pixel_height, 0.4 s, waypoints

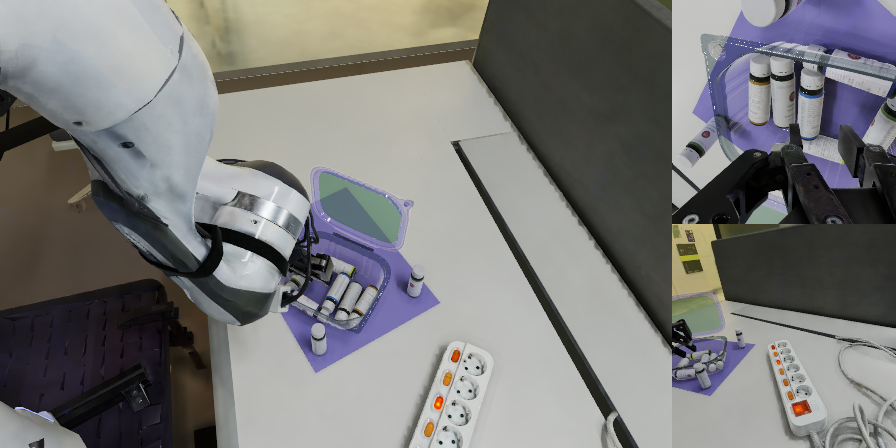R -31 697 440, 46 88 14, -83 37 42, 29. Camera 779, 0 78 62, 100 0 0

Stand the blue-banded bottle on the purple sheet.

R332290026500499506501
